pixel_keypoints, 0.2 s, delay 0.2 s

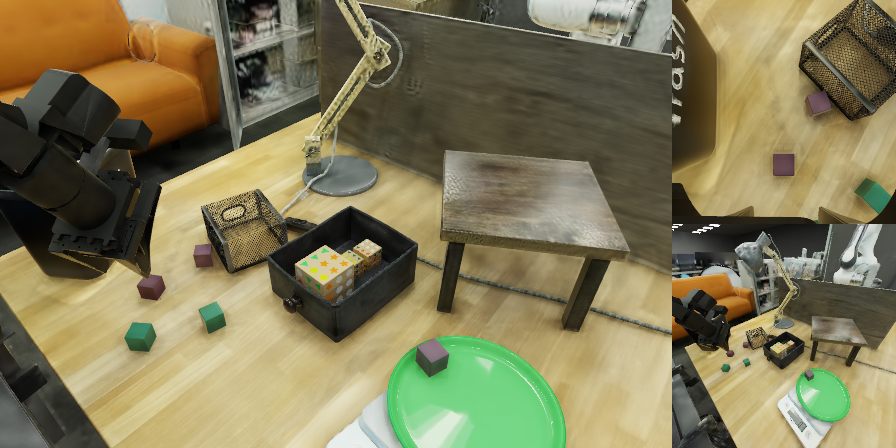R -269 56 570, 12 39 91, 98 10 -18, 57. Camera 468, -2 -80 -60

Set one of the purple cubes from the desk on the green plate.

R254539591281579573335589575
